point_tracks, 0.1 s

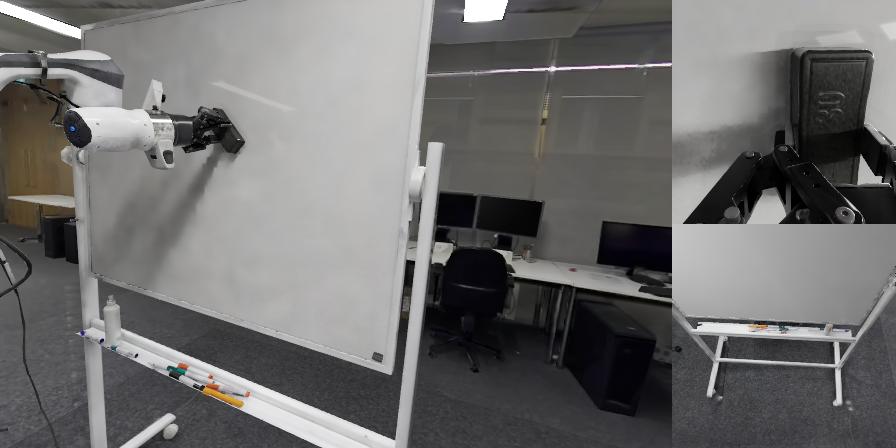R -306 -250 897, 54 -21 82, 60 -58 -55, 52. Camera 680, 7 -98 -17
0: (181.9, 130.6, 0.800)
1: (217.2, 140.8, 0.917)
2: (228.2, 121.2, 0.878)

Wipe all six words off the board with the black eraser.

0: (180.2, 120.5, 0.812)
1: (218.2, 126.9, 0.918)
2: (223.0, 118.2, 0.901)
